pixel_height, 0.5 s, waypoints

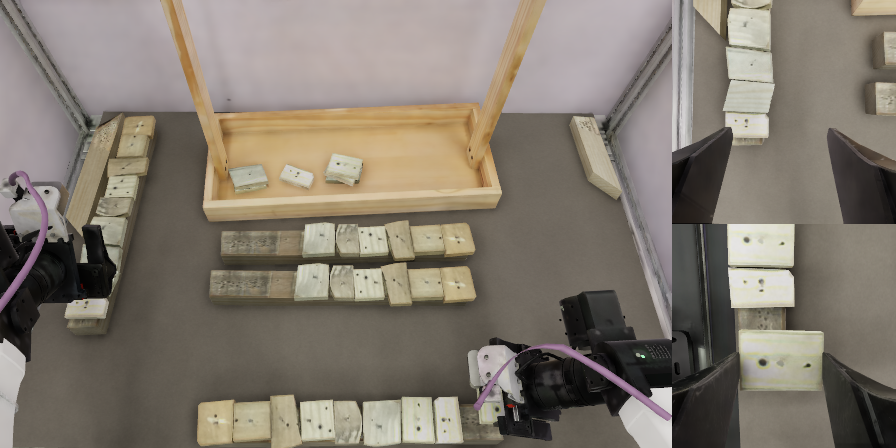R 223 756 157, -64 77 5, 1 -5 100, 64. L -377 679 327, -1 65 76, 100 0 1, 80. Camera 875, -1 86 51, 100 1 0

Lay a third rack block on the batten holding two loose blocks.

R487415082495496504459 L081267196500500500501
